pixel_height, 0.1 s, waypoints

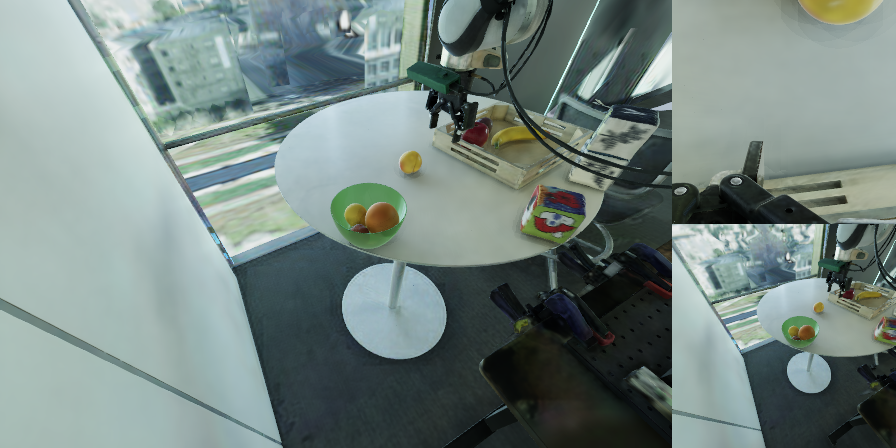R 260 367 670, -2 100 -1, -39 0 92, 88. Camera 448, -6 71 70, 100 8 0

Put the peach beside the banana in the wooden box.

R428140082501484498500
